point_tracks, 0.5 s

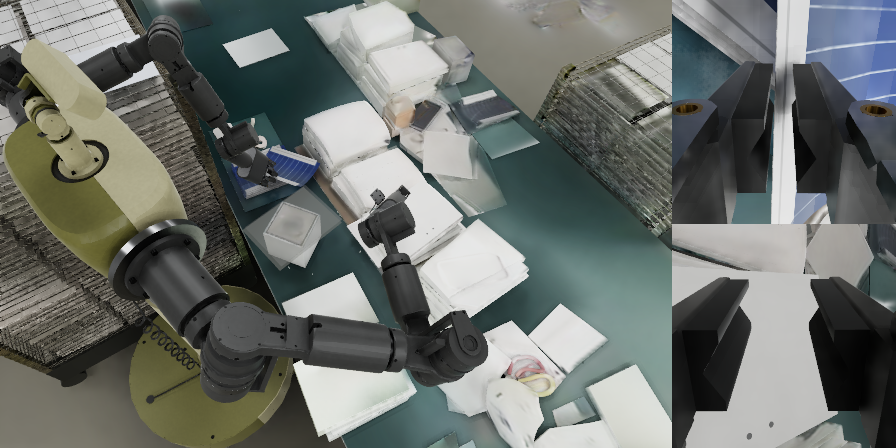R 163 -71 1192, 29 -27 92, 65 -65 -39, 25. L -214 -159 1461, 23 11 97, 32 -95 3, 8. Camera 1235, 0 -52 -85
0: (387.9, 208.5, 1.082)
1: (389.8, 203.6, 1.201)
2: (401.4, 192.7, 1.183)
10: (257.9, 168.3, 1.345)
11: (273.7, 172.8, 1.462)
12: (271.0, 180.7, 1.461)

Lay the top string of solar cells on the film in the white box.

0: (387.8, 208.5, 1.082)
1: (389.5, 204.0, 1.201)
2: (401.7, 192.4, 1.183)
10: (259.1, 174.7, 1.363)
11: (274.4, 179.2, 1.480)
12: (271.8, 186.6, 1.479)
